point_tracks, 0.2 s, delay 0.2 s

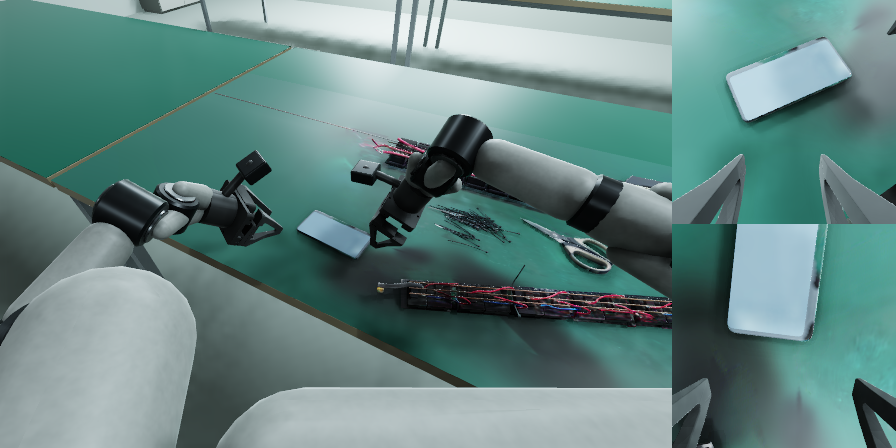R 94 6 647, -33 53 78, 44 -64 63, 90. L -120 -5 612, 64 18 75, 52 62 -59, 48. Base. Camera 535, -1 -70 -71
0: (416.7, 189.5, 0.554)
1: (374.0, 246.4, 0.613)
2: (393.8, 210.0, 0.682)
10: (210.6, 207.0, 0.522)
11: (278.3, 232.7, 0.592)
12: (263.5, 210.4, 0.632)
base: (0.000, 0.000, 0.000)

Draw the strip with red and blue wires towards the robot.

0: (445.2, 190.7, 0.541)
1: (400.7, 249.8, 0.600)
2: (416.2, 210.9, 0.669)
10: (236.4, 211.8, 0.517)
11: (302.1, 243.1, 0.579)
12: (287.2, 215.3, 0.626)
base: (0.000, 0.000, 0.001)
